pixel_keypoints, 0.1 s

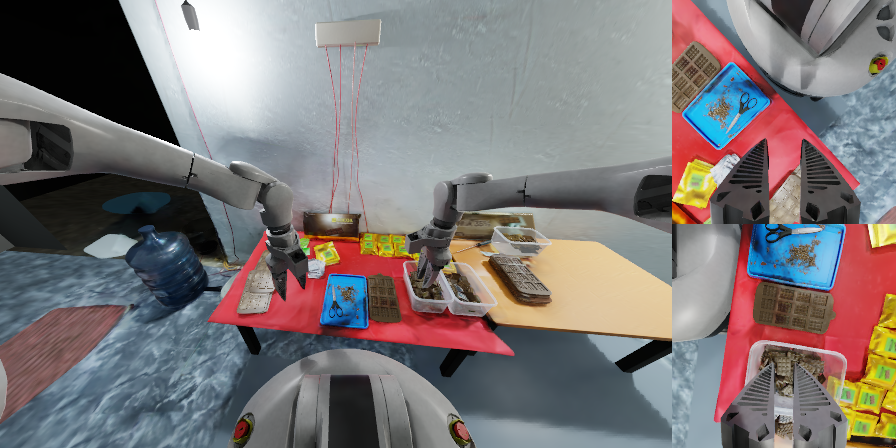R 310 201 690, 1 84 55, -9 -54 83, 33. L -138 214 621, 2 84 54, -76 36 -54, 58. Base. Camera 657, -1 -84 -55

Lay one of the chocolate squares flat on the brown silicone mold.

R595545501591594494582573507 L451558499444611494468589504
